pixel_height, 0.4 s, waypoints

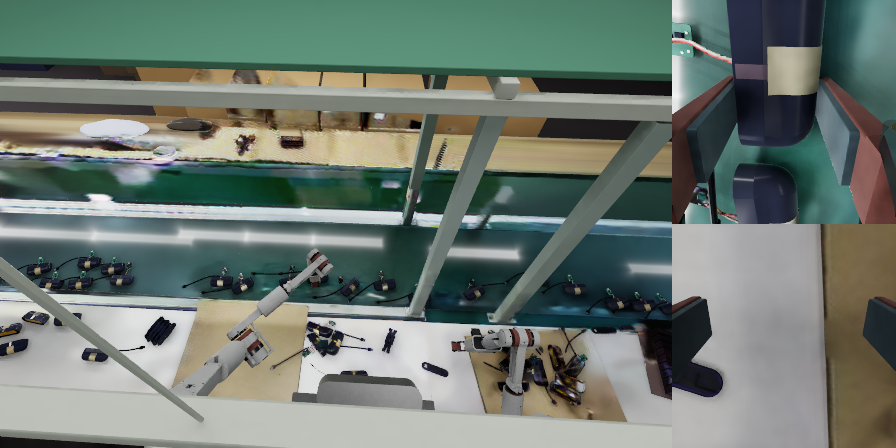R 459 1219 461, 1 96 27, 100 0 -4, 78. L -96 1299 796, -5 96 27, 18 28 -94, 42. Camera 1289, 0 76 65, 100 0 0

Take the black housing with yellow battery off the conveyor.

R466349071500500500500 L314277004500499500458
